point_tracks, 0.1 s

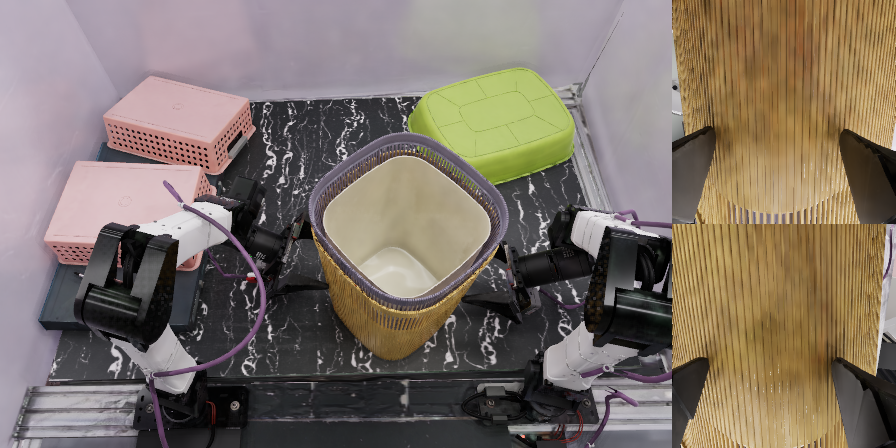R 230 91 898, -87 26 41, -1 83 -55, 92. L -16 69 910, 87 40 27, 22 -83 50, 92. Camera 952, -3 -52 -85
0: (537.0, 259.4, 0.848)
1: (462.5, 248.2, 0.929)
2: (471.0, 304.8, 0.867)
10: (265.8, 236.2, 0.877)
11: (334.1, 236.1, 0.939)
12: (319.5, 290.9, 0.882)

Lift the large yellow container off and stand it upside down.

0: (539.4, 248.1, 0.818)
1: (460.7, 233.3, 0.890)
2: (468.9, 292.1, 0.830)
10: (268.7, 226.4, 0.847)
11: (342.6, 224.6, 0.894)
12: (325.2, 282.6, 0.845)
